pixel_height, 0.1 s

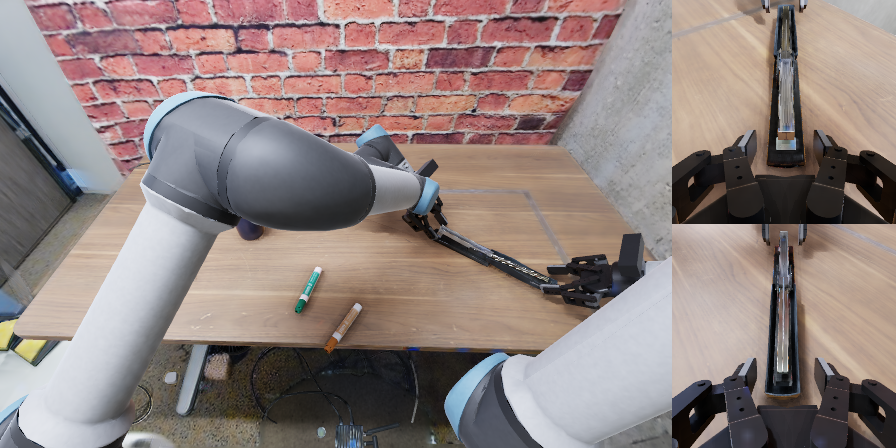R 476 599 387, -61 65 46, 60 0 80, 52. L 258 607 551, 61 64 -46, -60 0 -80, 51. Camera 639, -1 73 68, 100 1 0

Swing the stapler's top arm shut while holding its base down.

R549280034500500501501 L437229028500500500500
